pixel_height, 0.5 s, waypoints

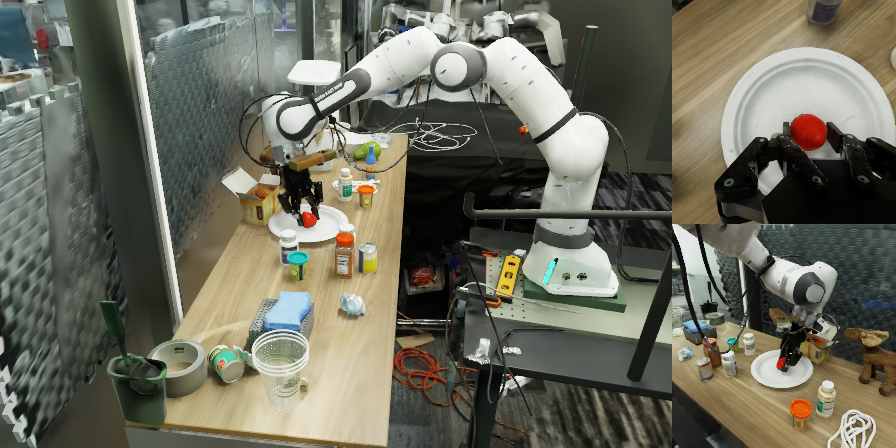R -75 745 1391, 26 92 -29, -74 0 -67, 46. Camera 769, 0 48 88, 100 0 0

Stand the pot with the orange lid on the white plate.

R305206065500500500515
